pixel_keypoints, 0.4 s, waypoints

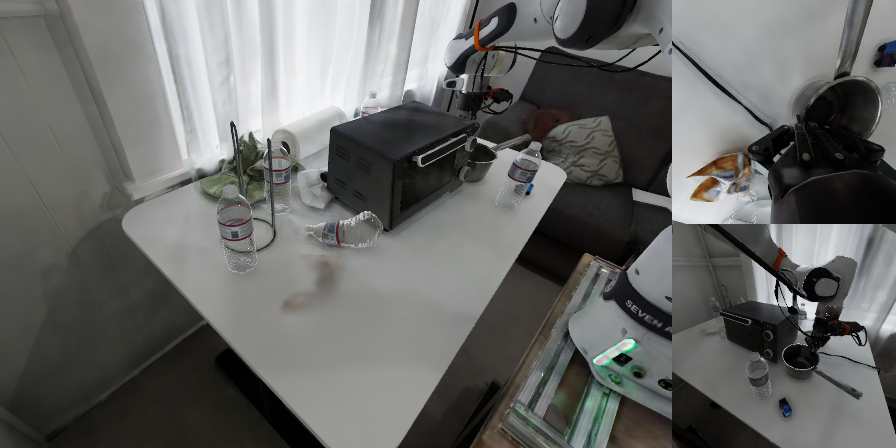R 415 -265 1094, -3 86 50, 22 50 -84, 5. Camera 530, 7 -77 -63

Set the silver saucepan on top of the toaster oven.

R646255411635320413638321420
